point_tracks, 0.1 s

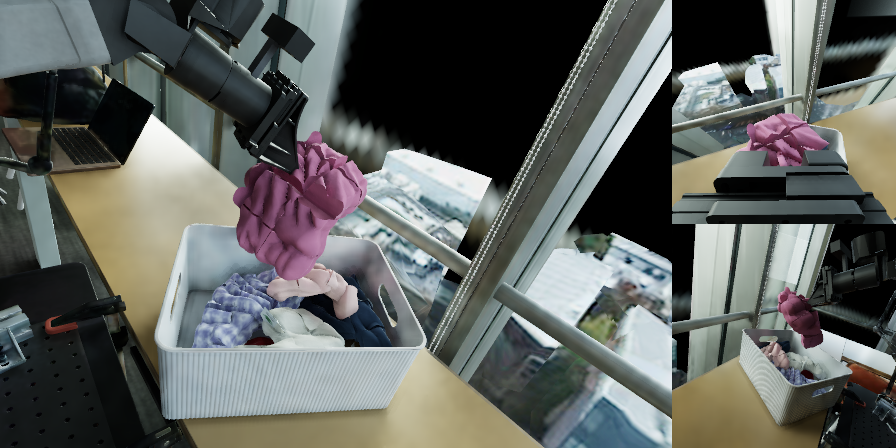R -68 -83 515, 65 34 68, 42 58 -69, 11. Camera 537, 23 -85 -48
0: (215.6, 121.9, 0.433)
1: (285.2, 161.3, 0.526)
2: (292.4, 171.5, 0.504)

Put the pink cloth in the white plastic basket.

0: (234.0, 165.6, 0.465)
1: (294.3, 211.0, 0.546)
2: (296.8, 218.5, 0.531)
